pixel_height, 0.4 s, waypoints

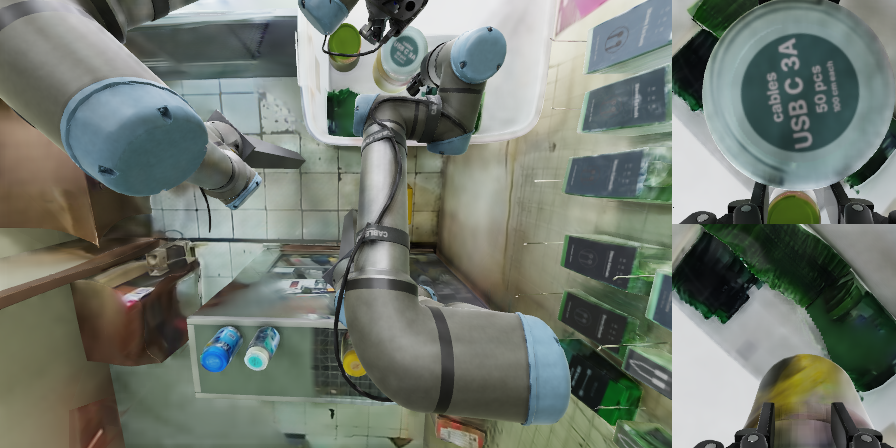R 180 766 243, -5 98 20, -70 11 -70, 41. L 86 765 340, 19 98 -10, -70 6 -71, 40. Camera 1257, -5 98 -20, 100 6 0

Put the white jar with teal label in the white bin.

R437052378501500501499 L409017380500500499499
